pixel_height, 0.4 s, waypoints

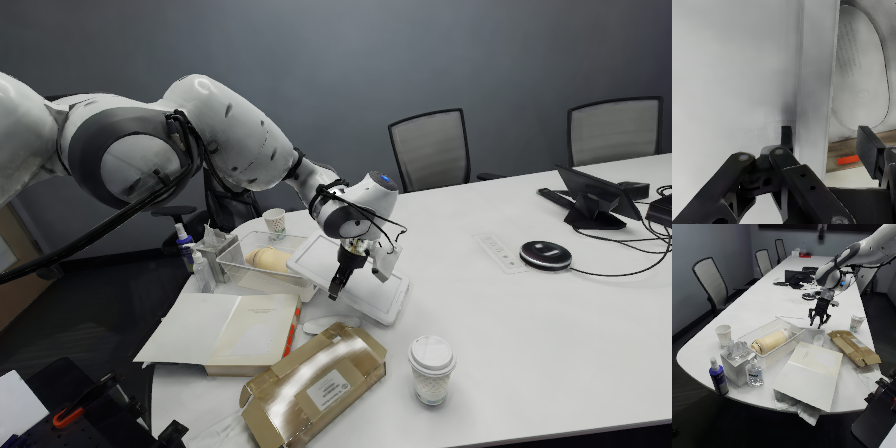R -64 563 686, -39 91 14, -39 -3 -92, 50. Camera 653, -6 47 88, 99 12 0

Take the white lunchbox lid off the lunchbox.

R338289088501501501500
